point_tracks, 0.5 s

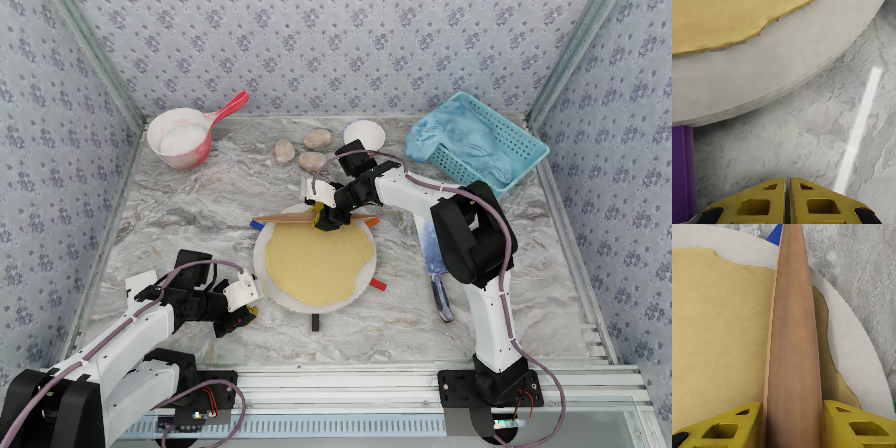R -48 -17 940, -69 36 63, -3 -88 47, 27. L -183 192 861, 58 25 78, 38 76 -53, 0. Camera 857, -1 -50 -86
0: (351.9, 196.8, 0.865)
1: (316.0, 225.5, 0.929)
2: (315.9, 208.3, 0.952)
10: (207.0, 306.6, 0.768)
11: (253.8, 315.3, 0.856)
12: (251.4, 307.3, 0.866)

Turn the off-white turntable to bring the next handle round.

0: (354.8, 201.6, 0.806)
1: (315.6, 228.6, 0.873)
2: (315.8, 214.1, 0.890)
10: (201.8, 287.8, 0.786)
11: (248.9, 295.4, 0.875)
12: (246.6, 287.5, 0.884)
